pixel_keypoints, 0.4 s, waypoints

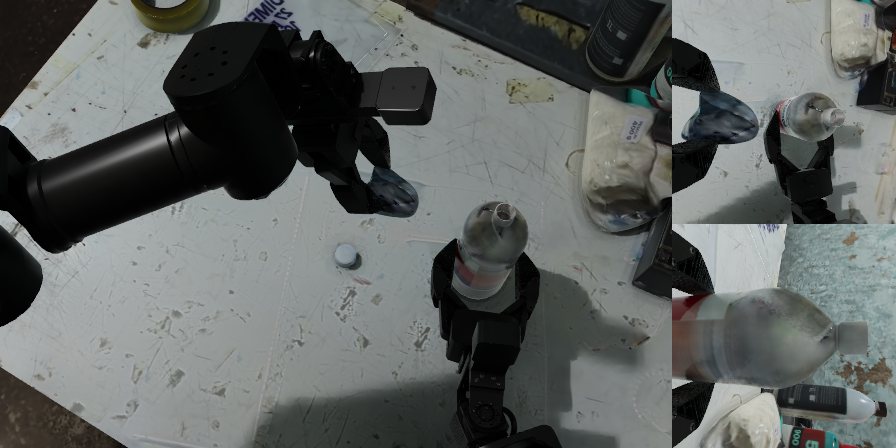R 198 27 1091, 14 -82 55, 99 13 -6, 77. L 50 -44 967, 42 41 81, -22 91 -35, 43. Camera 1113, 0 -36 -93

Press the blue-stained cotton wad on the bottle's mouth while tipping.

R645652500628526499671535501 L399414611447479612448457596
